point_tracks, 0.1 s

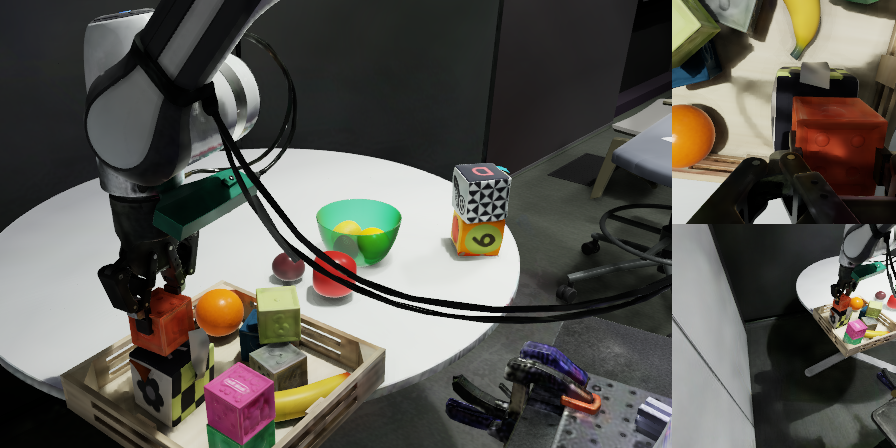R -210 109 770, 0 91 42, -48 37 -80, 48. Camera 570, 0 -90 -44
0: (148.3, 224.5, 0.719)
1: (179.9, 301.9, 0.797)
2: (140.2, 329.5, 0.743)

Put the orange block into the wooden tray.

0: (146.8, 230.2, 0.728)
1: (167.7, 312.4, 0.792)
2: (151.4, 324.2, 0.770)
